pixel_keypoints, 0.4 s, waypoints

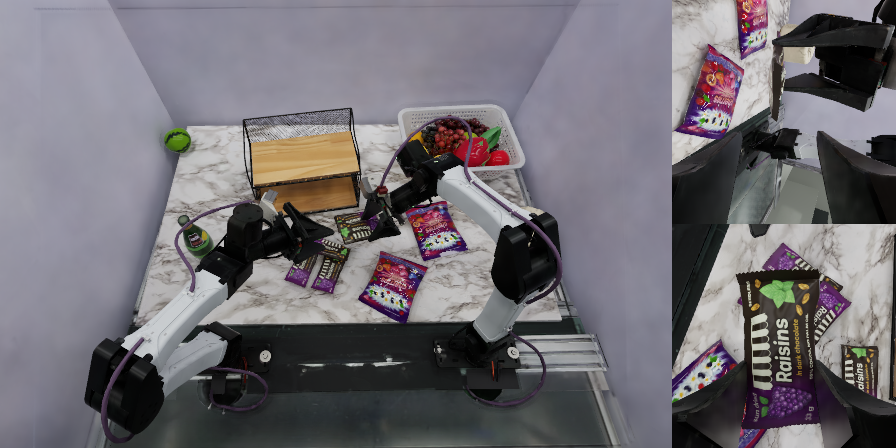R 76 9 899, -83 48 29, -32 -82 47, 51. L -31 32 846, 78 -28 56, 32 -58 -75, 61. Camera 954, 0 -51 -86

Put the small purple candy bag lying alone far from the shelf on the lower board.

R574469502535523504527491501 L441546500493504497481536503
